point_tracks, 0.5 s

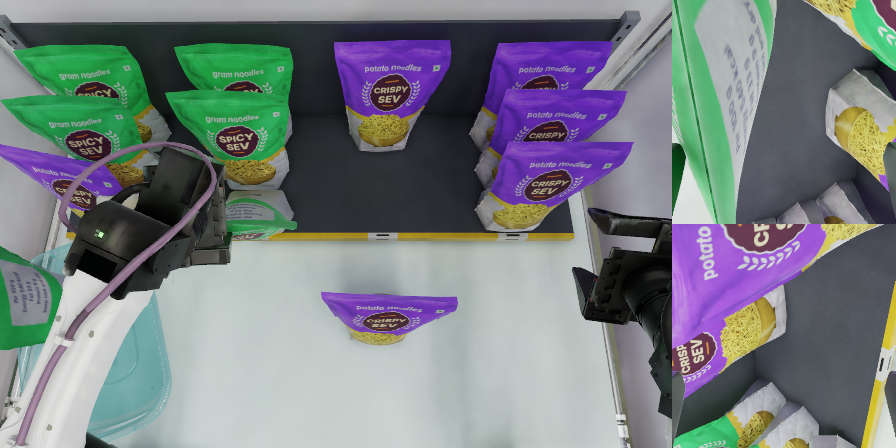R 339 28 592, 23 -43 87, 1 90 44, 84. L -171 -25 664, -15 -20 97, -2 -98 -21, 85. Camera 902, -1 -32 -95
0: (624.2, 297.4, 0.487)
1: (603.6, 209.0, 0.569)
2: (584.5, 278.9, 0.615)
10: (210.2, 223.6, 0.548)
11: (217.1, 171.3, 0.653)
12: (222.5, 241.7, 0.675)

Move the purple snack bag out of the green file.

0: (624.3, 297.4, 0.487)
1: (603.5, 208.6, 0.569)
2: (584.4, 279.3, 0.615)
10: (210.0, 180.5, 0.569)
11: (224.6, 124.3, 0.662)
12: (230.1, 193.4, 0.699)
